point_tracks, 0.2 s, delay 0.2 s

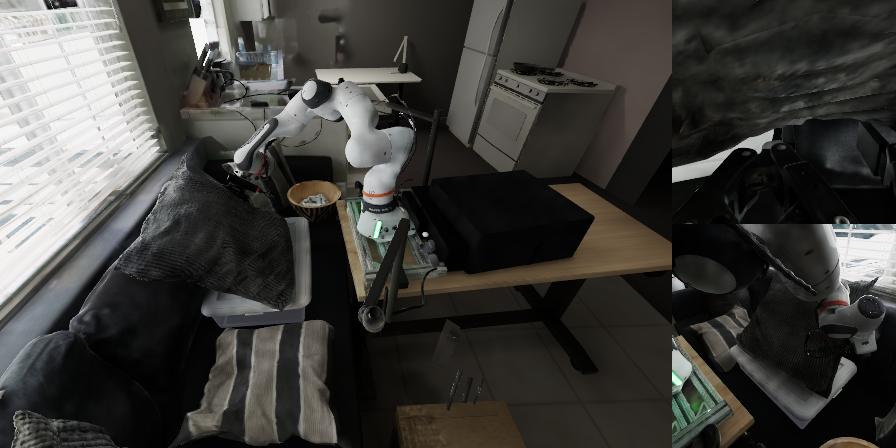R -514 -80 1484, -50 84 23, -84 -39 -39, 51. Camera 1078, 0 -81 -59
0: (238.1, 185.1, 1.456)
1: (234.5, 210.1, 1.497)
2: (220.0, 204.0, 1.470)

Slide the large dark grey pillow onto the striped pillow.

0: (236.5, 192.5, 1.391)
1: (233.3, 218.7, 1.432)
2: (217.8, 212.7, 1.404)
